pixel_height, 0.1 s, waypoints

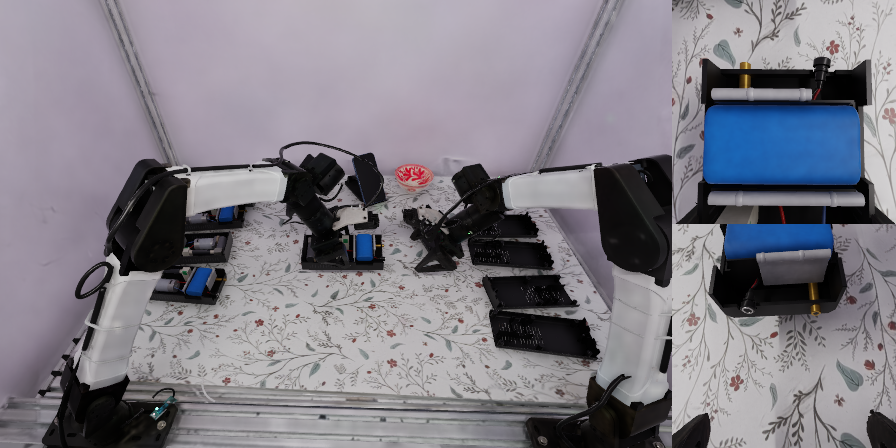R 180 573 539, -69 72 5, 6 -2 100, 94. L 13 566 541, 50 87 4, -3 6 -100, 84. Camera 643, -1 67 74, 100 1 0

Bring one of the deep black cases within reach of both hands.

R418250077498498504500 L353242096504500492486
